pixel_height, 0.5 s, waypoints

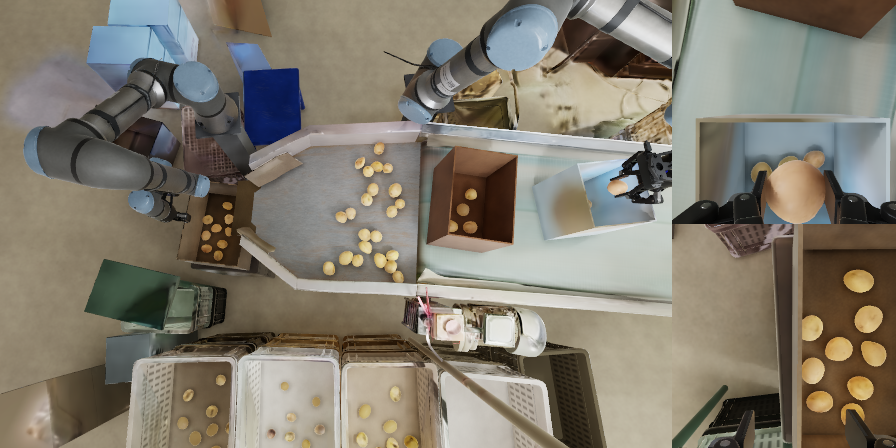R -652 1473 312, -1 100 0, 99 1 -12, 66. L 757 958 290, -19 98 -1, -11 -1 99, 44. Camera 1725, -1 98 19, 100 1 0

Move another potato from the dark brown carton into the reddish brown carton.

R187223174500500500466 L589199647500500500460
